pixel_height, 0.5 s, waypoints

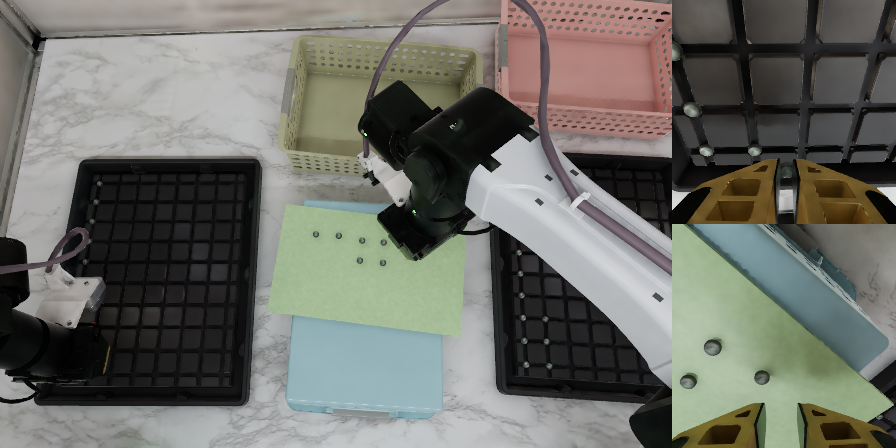R 100 577 174, 1 100 -2, 81 1 59, 18. L -334 642 22, 4 99 -10, 100 -4 -1, 7. Camera 694, -1 95 32, 100 1 0

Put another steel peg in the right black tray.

R410236113501494501501 L086347044512500505495
